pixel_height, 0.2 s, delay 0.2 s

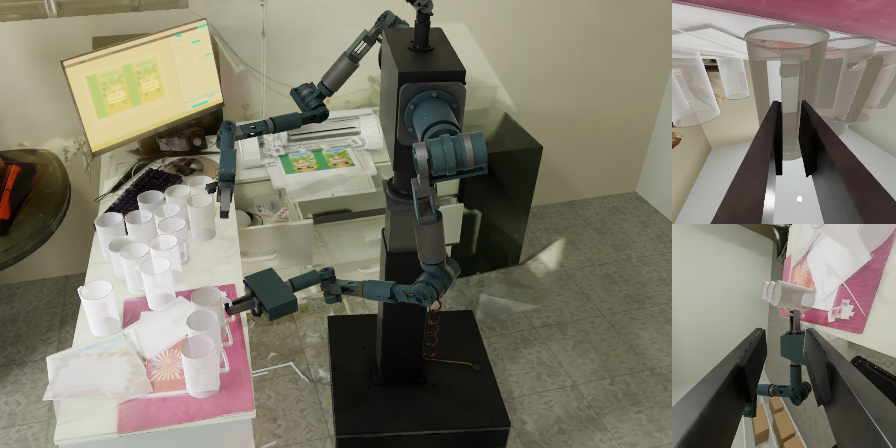R -302 1003 1532, 5 43 -90, -21 89 41, 30. L -269 1154 1304, -86 1 -51, 51 0 -86, 11. Base. Camera 1222, 0 56 83, 100 0 0

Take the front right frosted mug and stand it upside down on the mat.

R225210219500500500501 L231310063500500500489 B500500500
